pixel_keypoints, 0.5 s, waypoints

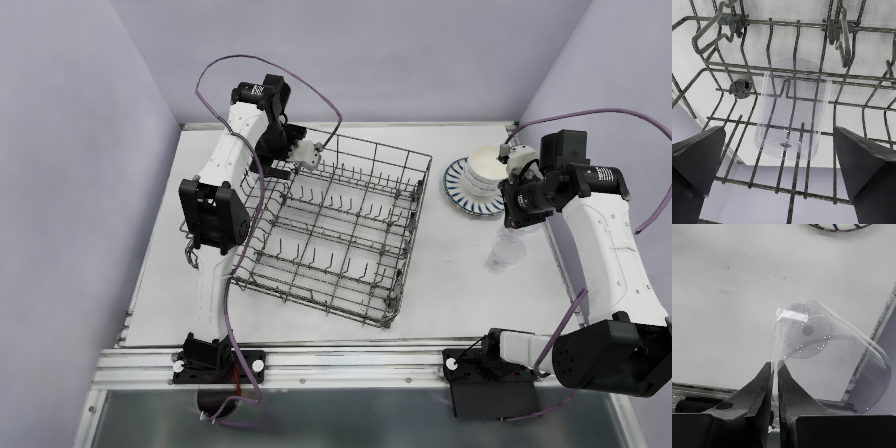R 378 -7 751, -3 8 100, 96 -27 5, 6. L -167 -169 906, 10 34 93, -28 91 -30, 87. Camera 856, 0 -50 -87

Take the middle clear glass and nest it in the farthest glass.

R706502527668516521676512521 L422367506428436501443383507
